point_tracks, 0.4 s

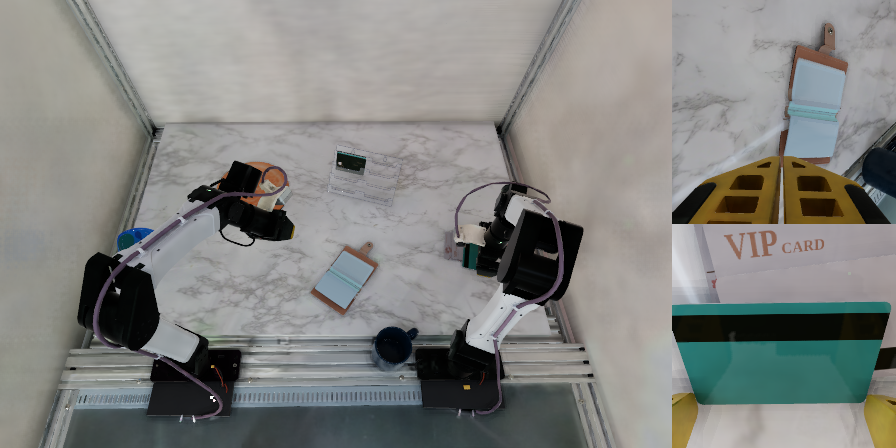R 397 85 1045, -1 51 86, 24 -84 49, 84. L -109 25 926, 61 30 73, 76 3 -65, 0. Camera 954, 1 -51 -86
0: (499.6, 234.2, 0.941)
1: (482.2, 273.0, 1.019)
2: (484.0, 239.0, 1.071)
10: (251.4, 219.0, 0.838)
11: (293.2, 234.7, 0.919)
12: (287.4, 234.3, 0.932)

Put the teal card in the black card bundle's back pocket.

0: (503.7, 229.3, 0.919)
1: (485.6, 269.0, 0.997)
2: (487.3, 235.2, 1.047)
